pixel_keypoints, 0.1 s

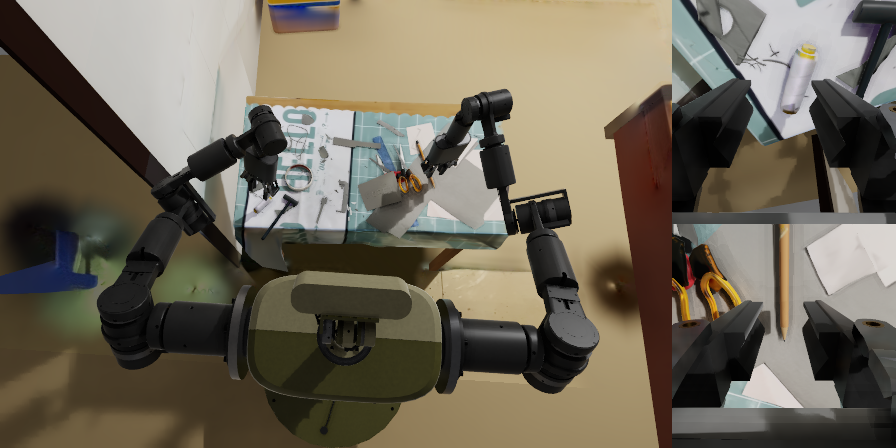R 305 -161 1308, -2 31 95, 96 -26 10, 27. L -228 -98 1270, -17 43 88, 86 51 -9, 38. Camera 1257, 1 -30 -96

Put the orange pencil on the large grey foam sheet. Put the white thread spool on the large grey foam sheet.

R607395499589425499606418500 L434418504439461501424440506
